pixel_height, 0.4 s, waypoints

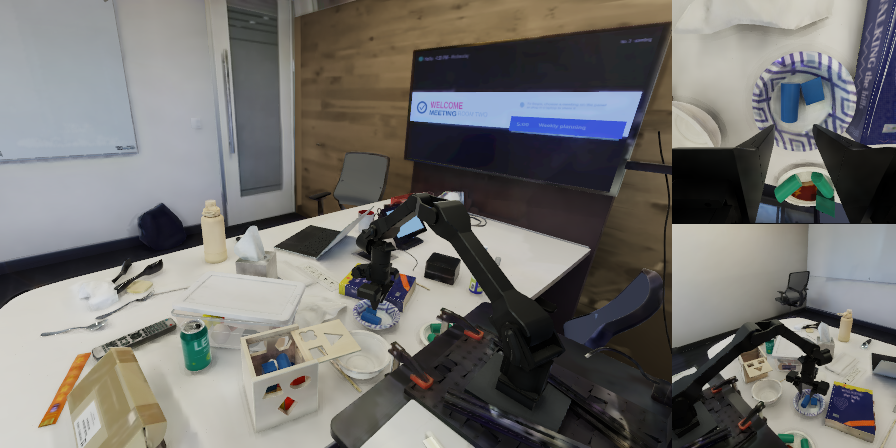R 153 577 863, 2 100 -4, 52 2 86, 43. Camera 659, 1 35 94, 100 -4 0

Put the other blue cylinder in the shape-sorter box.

R377319024500502500501
